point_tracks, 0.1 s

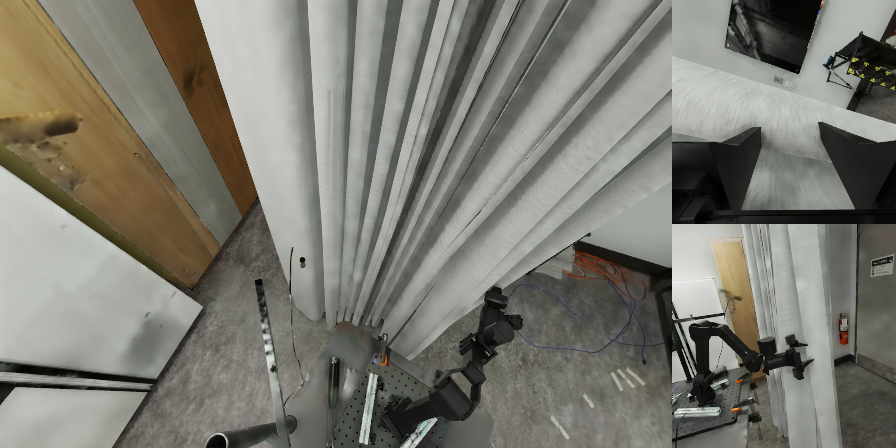R 544 225 952, 47 -74 48, 27 64 72, 60. Camera 1127, 0 -52 -86
0: (489.5, 322.8, 0.894)
1: (498.5, 284.8, 0.923)
2: (495.1, 295.9, 0.981)

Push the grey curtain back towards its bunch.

0: (484.4, 320.9, 0.896)
1: (492.0, 282.7, 0.927)
2: (489.5, 293.5, 0.983)
